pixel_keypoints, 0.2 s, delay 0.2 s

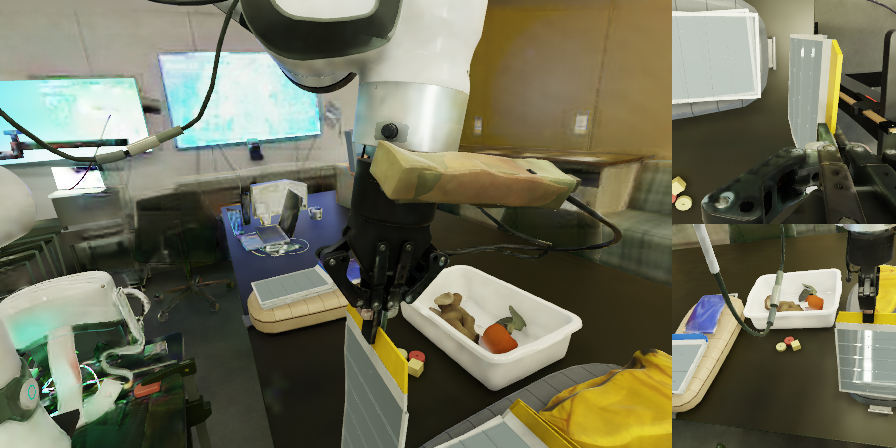R 37 102 325, -11 96 25, -94 -2 -34, 4. Camera 546, -7 -95 -29

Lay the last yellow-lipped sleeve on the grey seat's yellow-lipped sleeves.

R620556544608719531592723536
